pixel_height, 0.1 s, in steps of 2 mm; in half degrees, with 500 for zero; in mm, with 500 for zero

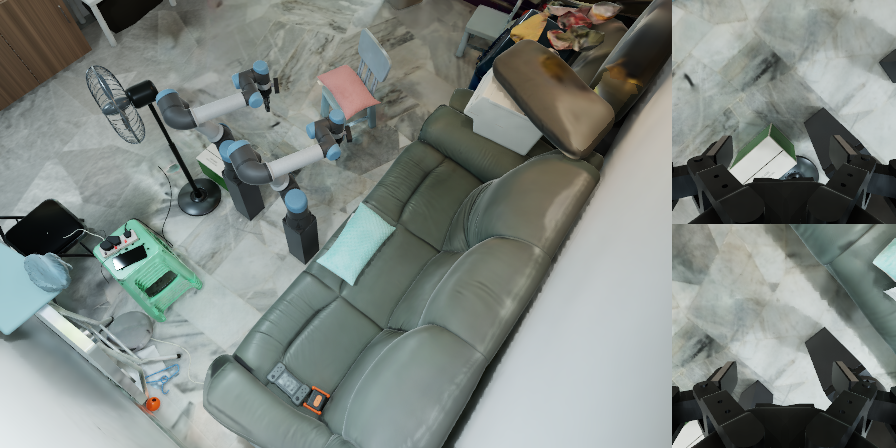R -15 2017 1453, -5 100 -2, 16 -1 -99, 85. L -398 2010 1779, -2 100 1, 15 1 -99, 85. Camera 2771, 0 89 45, 100 0 0

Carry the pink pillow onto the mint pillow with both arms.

R334151375503502504500
